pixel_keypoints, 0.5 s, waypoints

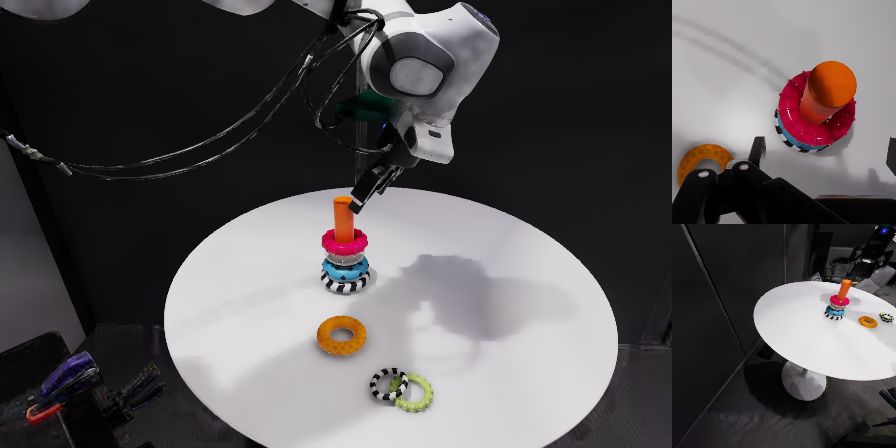R 54 -42 759, -39 64 66, 53 -42 73, 88. Camera 537, -2 -88 -48

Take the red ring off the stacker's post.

R555475573510552580542517565
